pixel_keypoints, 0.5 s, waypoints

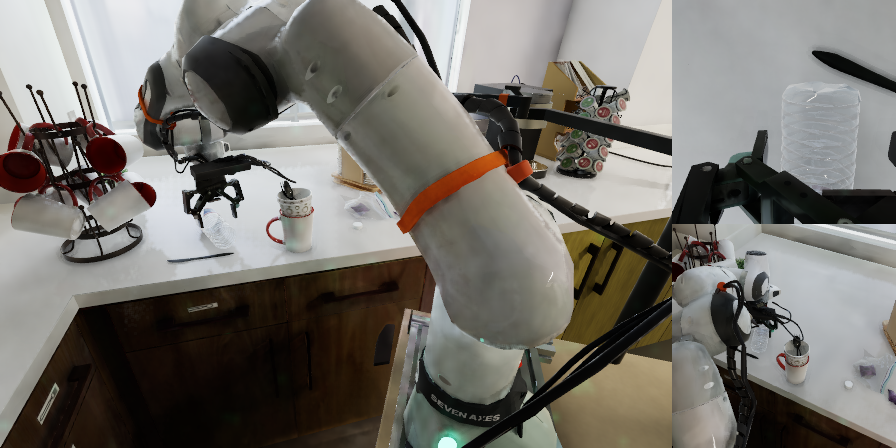R -311 -4 913, 6 91 40, -79 29 -54, 88. Camera 802, 0 -88 -48

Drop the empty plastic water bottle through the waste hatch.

R379457514408509517367530515
